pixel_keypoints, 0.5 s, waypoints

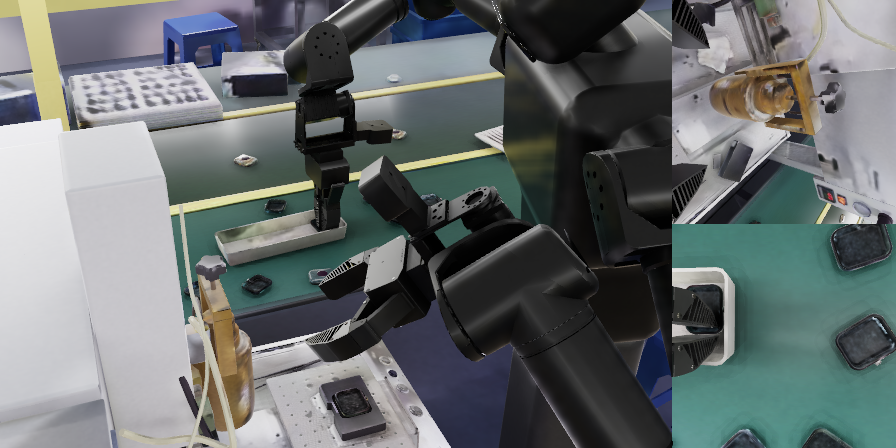R -17 2 1443, 0 86 51, 42 46 -78, 7. L -30 111 855, -81 43 40, 14 -52 84, 94. Camera 765, 0 -86 -51

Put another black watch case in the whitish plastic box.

R492396491488478493495490489
